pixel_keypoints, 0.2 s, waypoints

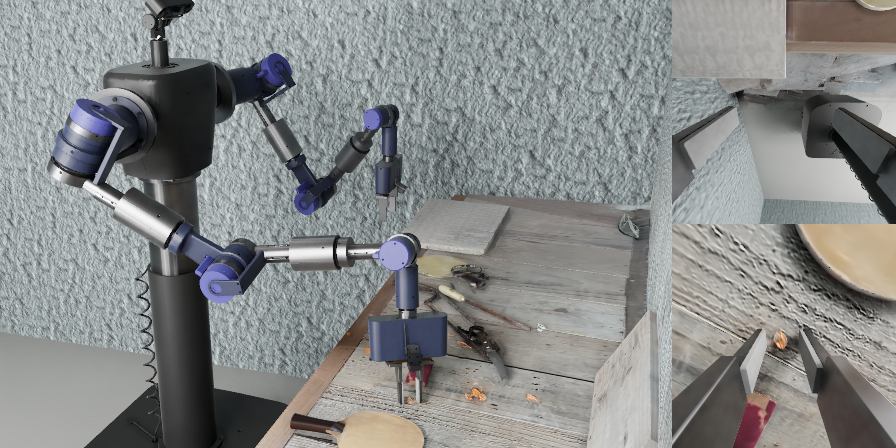R 151 352 1563, 4 99 13, -99 6 -15, 30. L 161 -36 2363, 1 93 36, -35 34 -88, 89. Camera 881, 0 -94 -34

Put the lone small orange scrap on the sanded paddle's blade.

R573672501584757500564759501 L552427500
